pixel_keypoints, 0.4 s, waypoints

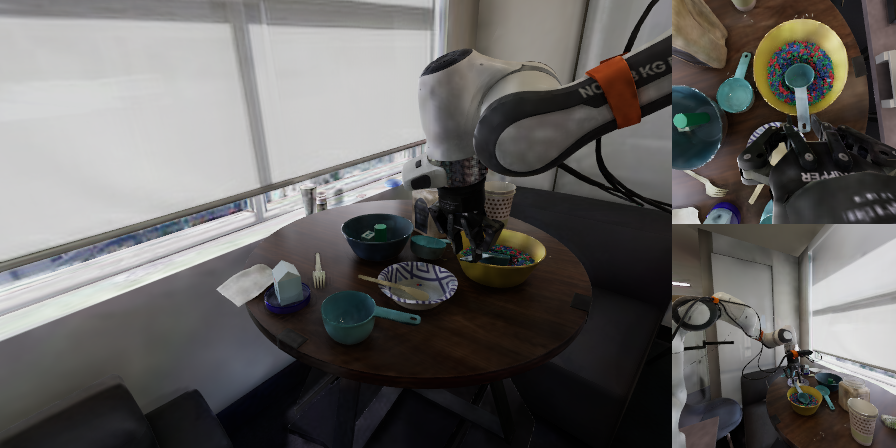R 247 52 648, 28 78 55, 57 32 -75, 39. Camera 406, -7 -92 -39

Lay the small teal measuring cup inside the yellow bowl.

R624461500618531496642547503
